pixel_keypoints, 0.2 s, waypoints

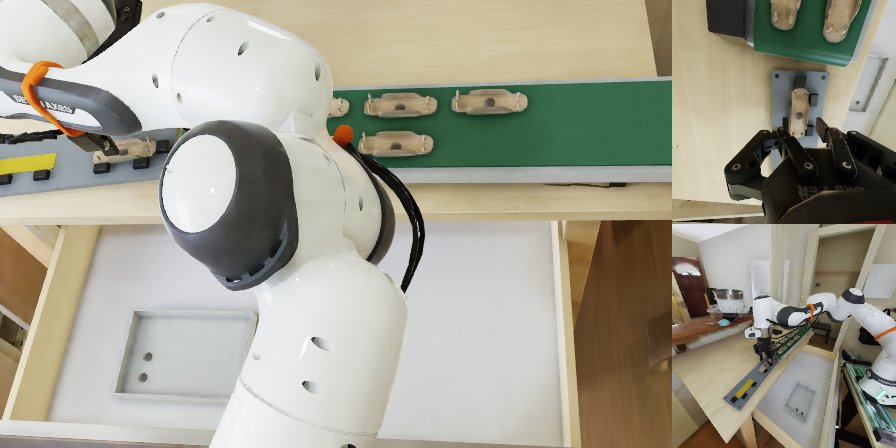R -318 -126 1069, 17 50 85, 3 86 -51, 48. Camera 848, -17 -49 -85

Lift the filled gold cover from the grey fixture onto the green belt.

R249307523289359519284412522
